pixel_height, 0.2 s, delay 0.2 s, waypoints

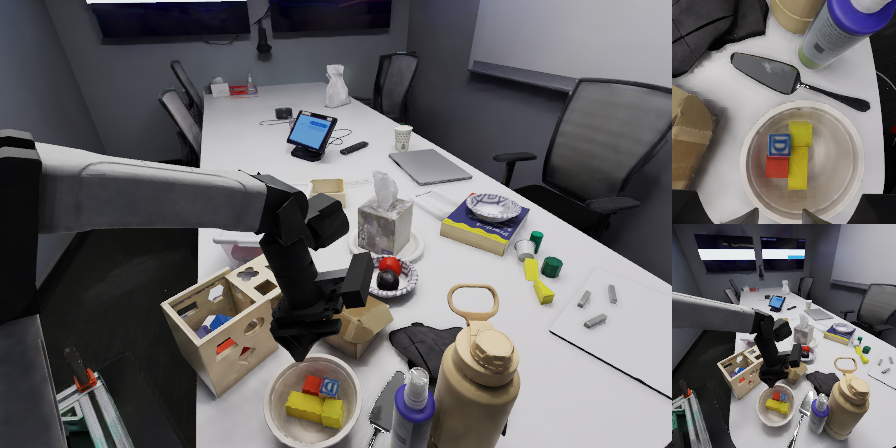R -70 432 340, 28 95 -16, -23 -9 -97, 37. Camera 561, -2 52 85, 100 4 0

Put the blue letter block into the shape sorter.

R304350122500500500508
